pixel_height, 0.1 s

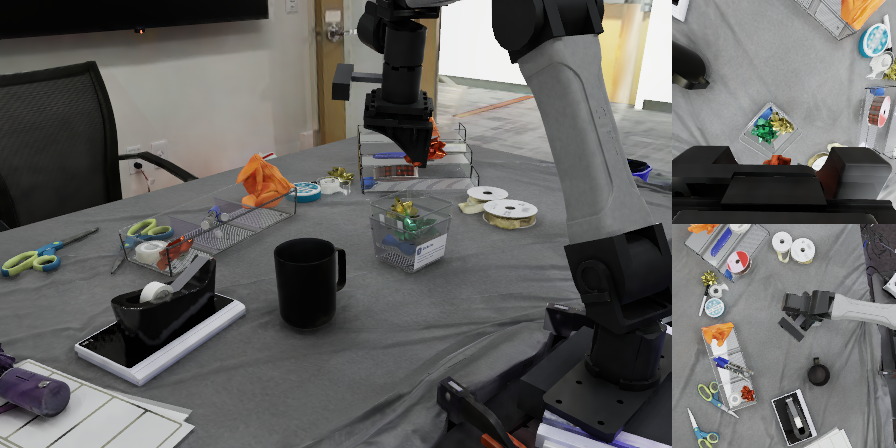R 129 262 893, -6 98 17, 9 -16 98, 42. Camera 440, -1 39 92, 100 2 0

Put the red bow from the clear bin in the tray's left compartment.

R383147193502503514500
